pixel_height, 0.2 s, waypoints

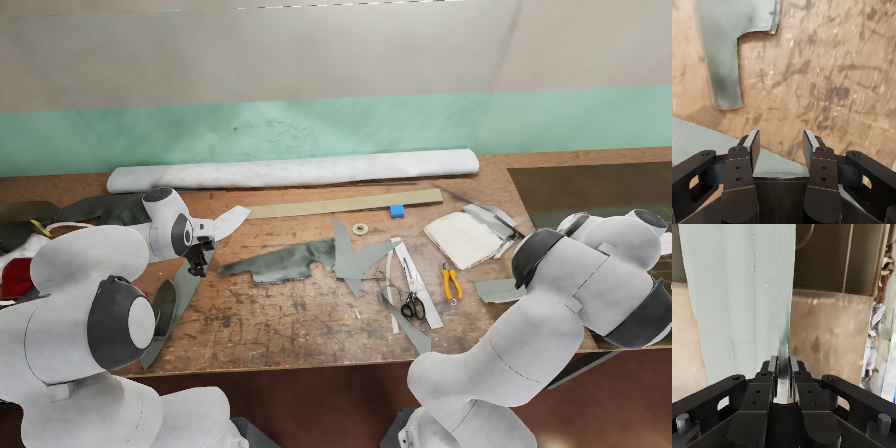R 741 922 508, 0 100 -2, 8 -2 -100, 9. L -450 873 571, 0 100 0, 22 0 -97, 38. Camera 1063, -2 76 65, 100 2 0

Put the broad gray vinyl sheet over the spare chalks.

R577299118501500500491 L214268174500500500499
